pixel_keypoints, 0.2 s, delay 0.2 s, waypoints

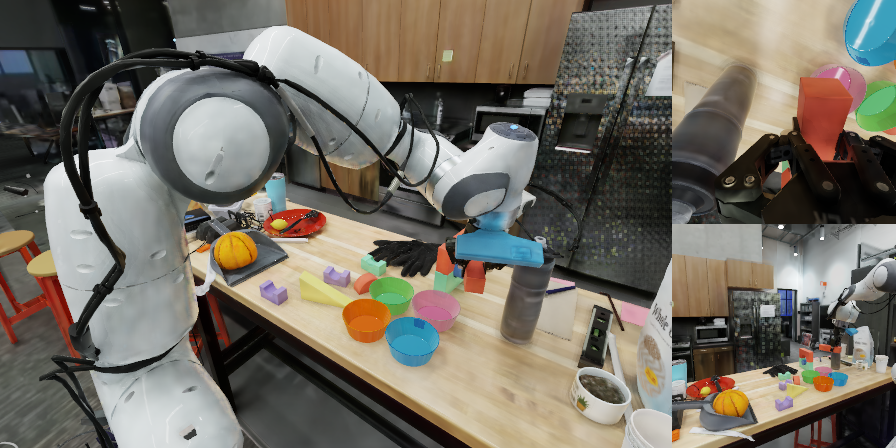R 302 107 730, 10 74 66, -96 -10 25, 35. Camera 611, -4 -90 -44

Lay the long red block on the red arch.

R630485576629546567620543559
